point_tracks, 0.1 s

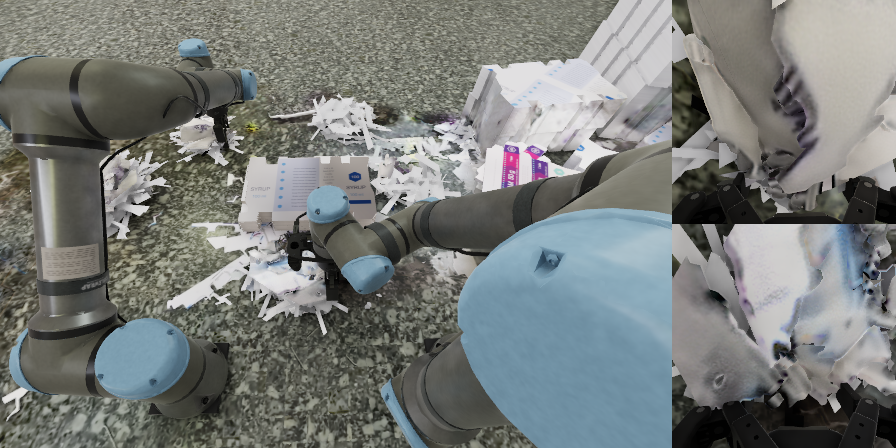R -9 142 799, 0 57 82, -1 -82 57, 88. L -385 -300 1106, 0 58 82, -16 -81 57, 88. Camera 744, 0 -57 -82
0: (331.8, 256.8, 0.701)
1: (332.4, 299.7, 0.769)
2: (332.2, 260.7, 0.830)
10: (216.5, 109.4, 1.008)
11: (227.5, 129.5, 1.137)
12: (226.5, 149.3, 1.076)

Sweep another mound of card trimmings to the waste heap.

0: (324.3, 256.8, 0.700)
1: (325.5, 299.7, 0.768)
2: (325.8, 260.8, 0.829)
10: (210.8, 109.5, 1.004)
11: (222.5, 129.4, 1.133)
12: (221.2, 149.5, 1.072)
